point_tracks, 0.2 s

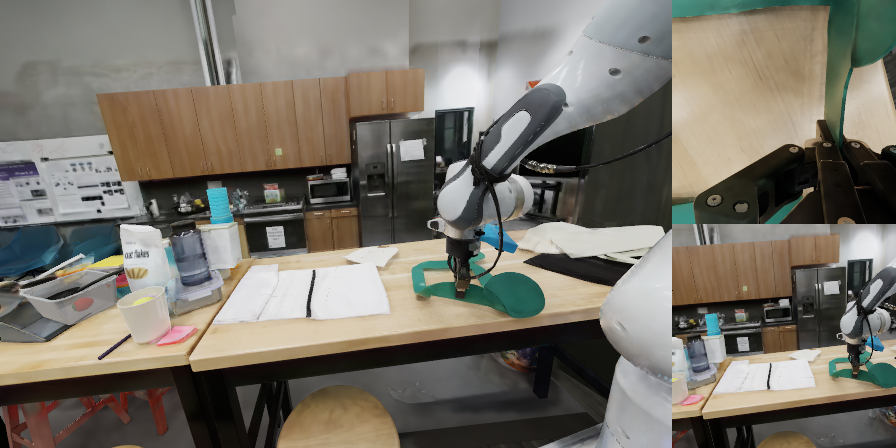R 330 184 640, 9 96 26, -34 27 -90, 3. Camera 411, -9 -96 -25
0: (461.9, 251.2, 0.609)
1: (459.5, 291.1, 0.650)
2: (460.6, 295.6, 0.629)

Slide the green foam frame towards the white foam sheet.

0: (461.8, 251.2, 0.609)
1: (459.5, 291.3, 0.649)
2: (460.5, 295.3, 0.631)
